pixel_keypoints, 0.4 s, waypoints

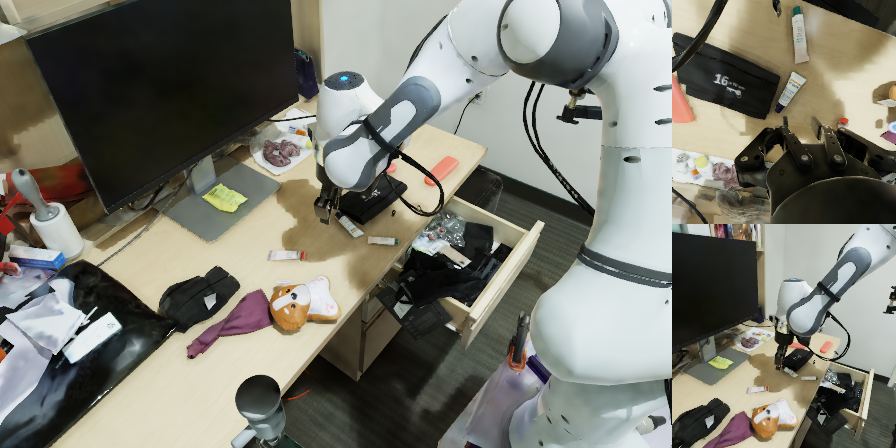R -15 -27 1104, -8 64 76, -37 69 -62, 45. Camera 830, 0 -70 -72

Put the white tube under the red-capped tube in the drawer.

R555436466552483467551515462
